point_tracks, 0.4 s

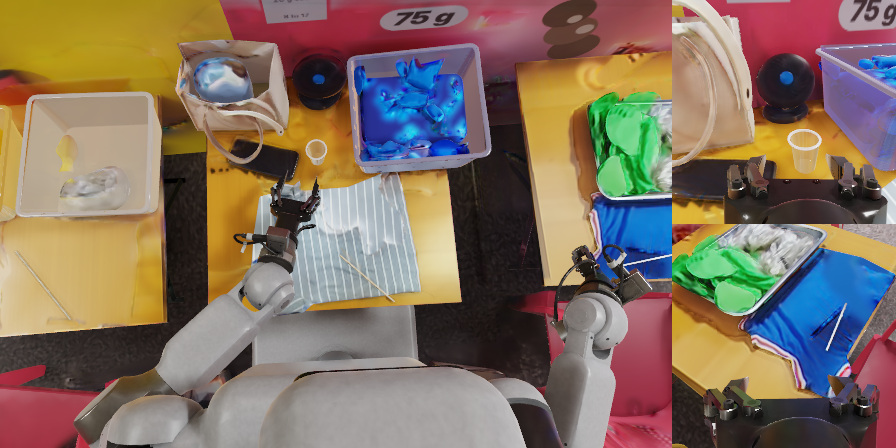R 577 86 1096, 46 -27 85, 63 77 -10, 88. L -80 -109 1151, 18 -80 57, 98 20 -4, 67. Camera 1231, 0 -18 -98
0: (598.1, 283.3, 0.995)
1: (582.4, 244.0, 1.101)
2: (615.8, 282.3, 1.091)
10: (289.1, 217.7, 1.082)
11: (319.9, 180.1, 1.149)
12: (283.0, 172.9, 1.153)

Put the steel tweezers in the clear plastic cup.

0: (620.8, 270.5, 1.047)
1: (612.1, 244.3, 1.161)
2: (629.5, 289.2, 1.143)
10: (295.8, 217.0, 1.102)
11: (326.0, 180.2, 1.168)
12: (290.1, 172.7, 1.172)
